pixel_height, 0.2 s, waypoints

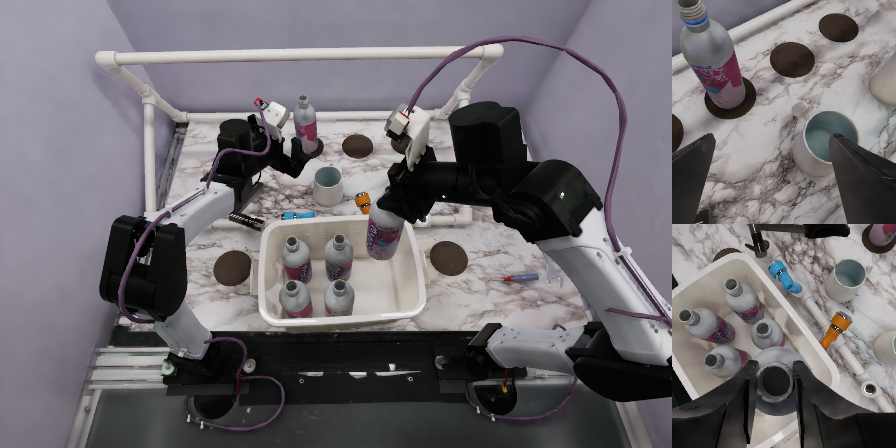R 85 484 331, -73 51 44, 53 3 85, 26. L -106 658 590, 58 23 78, 81 -3 -59, 92. Camera 855, 0 87 49, 100 0 0

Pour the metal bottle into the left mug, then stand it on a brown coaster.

R357191413504469505493 L289168231494534501501
